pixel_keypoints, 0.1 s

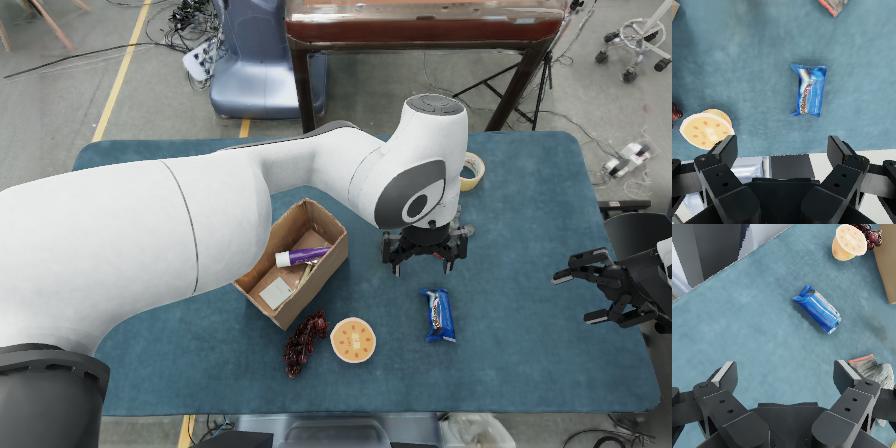R 434 138 658, -53 45 72, -65 -76 0, 85. L 158 83 663, 12 69 71, 99 -7 -10, 80. Camera 847, -2 -41 -91

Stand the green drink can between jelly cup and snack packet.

R809578500754646500715577500 L544470466573540472518545470
